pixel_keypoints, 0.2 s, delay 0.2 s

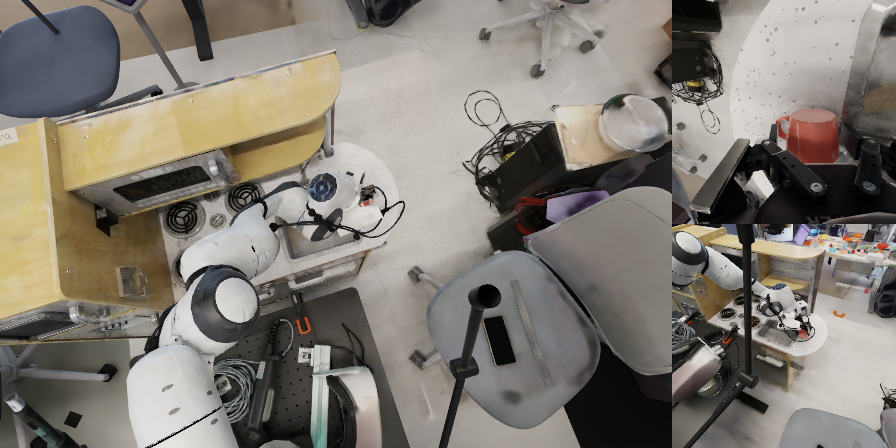R 82 -71 1118, 34 5 94, -88 39 29, 72. Camera 1070, 0 -29 -96

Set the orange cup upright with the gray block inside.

R514460498536459500514475497
